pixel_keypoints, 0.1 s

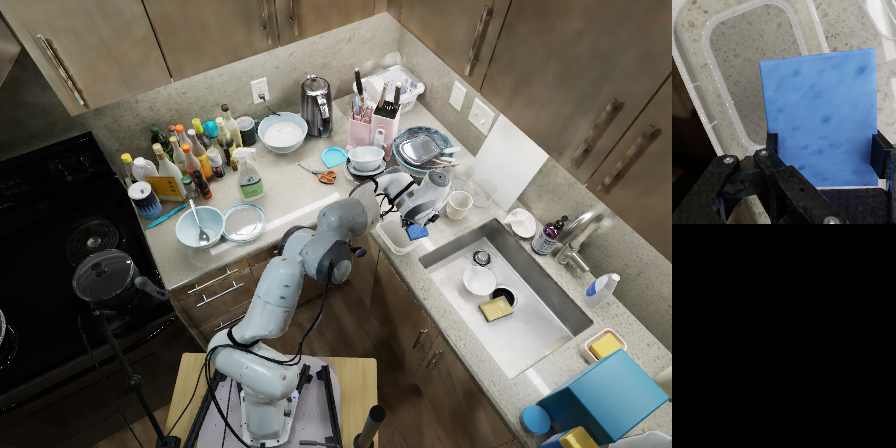R 294 11 1609, -6 44 90, 98 -15 14, 64. Camera 1604, 1 -55 -83

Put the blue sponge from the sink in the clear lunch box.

R577475499564501500575496498
